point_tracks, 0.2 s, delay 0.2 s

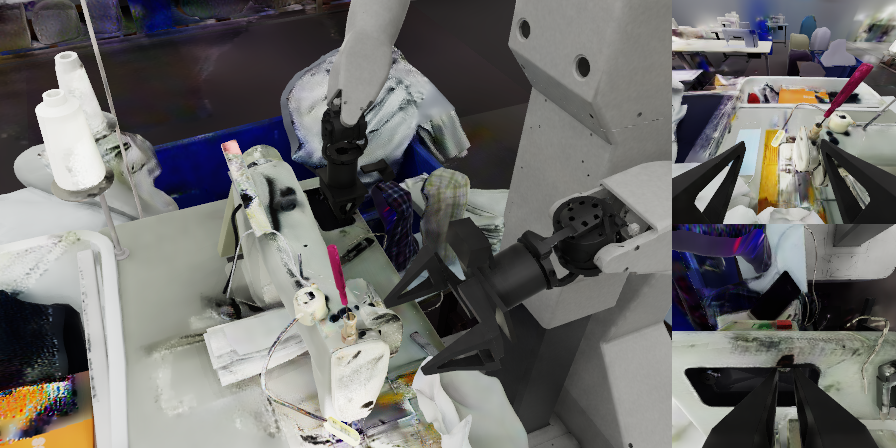R 10 -15 1218, -1 76 65, 38 60 -70, 18. L 81 114 651, -87 49 1, -34 -63 69, 89. Camera 781, 0 -76 -65
0: (342.1, 166.8, 1.140)
1: (337.7, 210.8, 1.231)
2: (345.0, 222.2, 1.205)
10: (511.8, 276.4, 0.649)
11: (391.5, 294.5, 0.689)
12: (435.9, 372.8, 0.613)

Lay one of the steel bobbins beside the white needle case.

0: (342.5, 166.1, 1.141)
1: (338.3, 210.7, 1.231)
2: (344.6, 220.6, 1.208)
